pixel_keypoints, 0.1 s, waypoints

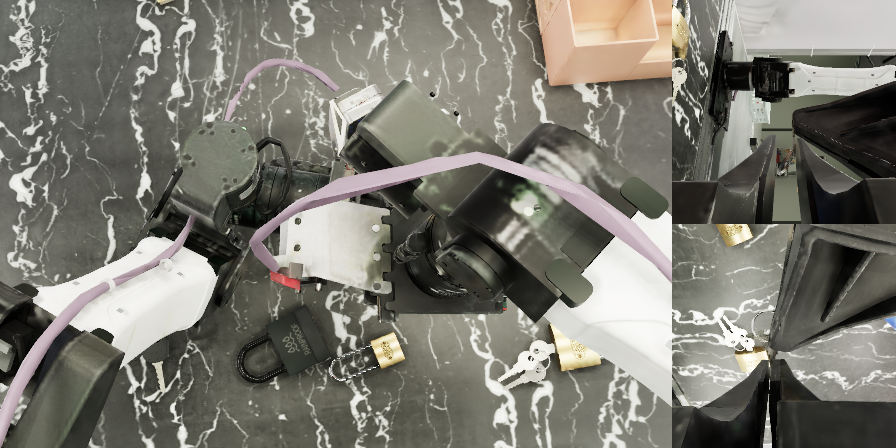R 91 47 603, -19 24 95, 0 -97 25, 3. L 73 36 624, 98 17 -3, 2 -26 -97, 11. Camera 750, 1 -24 -97

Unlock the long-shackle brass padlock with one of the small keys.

R671537501609601502608566500 L443527494586556503583563486
